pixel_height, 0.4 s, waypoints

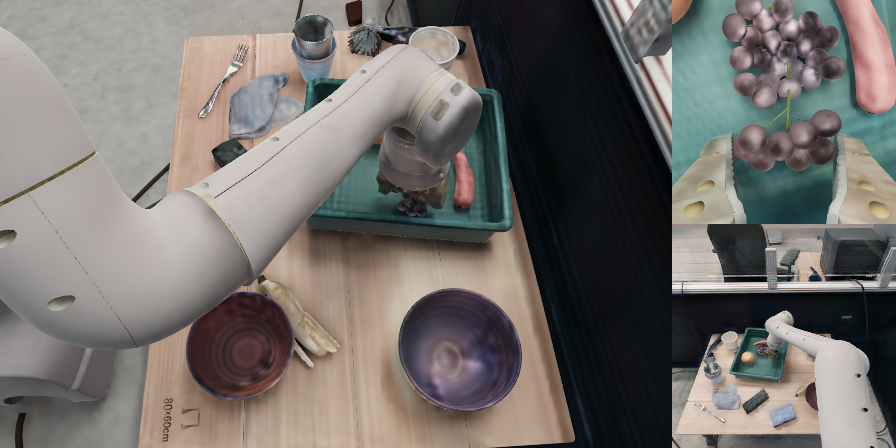R 122 676 402, 13 98 13, 93 -8 -35, 71. Camera 724, 0 89 45, 100 0 0

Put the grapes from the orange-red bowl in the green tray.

R413190053501499499520
